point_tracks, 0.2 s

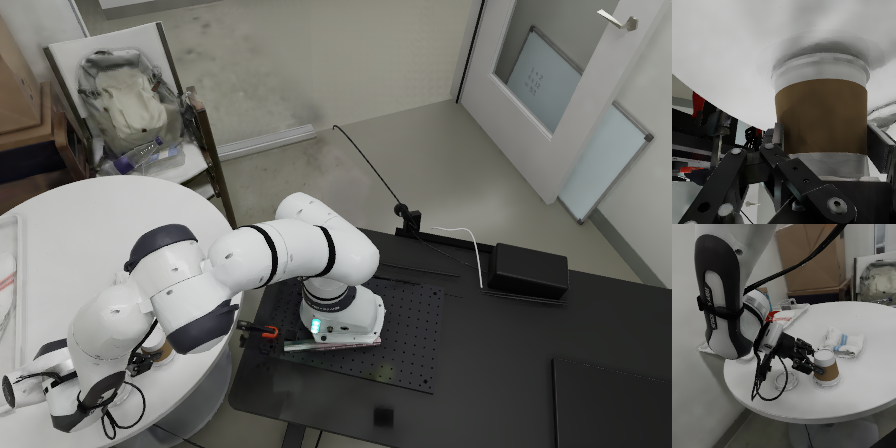R -481 314 1246, 50 -6 86, -74 -55 40, 68. Camera 1254, 1 -59 -80
0: (109.5, 358.2, 1.143)
1: (161.5, 355.6, 1.229)
2: (141.8, 333.8, 1.263)

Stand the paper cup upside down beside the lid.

0: (106.9, 360.5, 1.147)
1: (158.6, 356.8, 1.235)
2: (138.5, 335.8, 1.268)
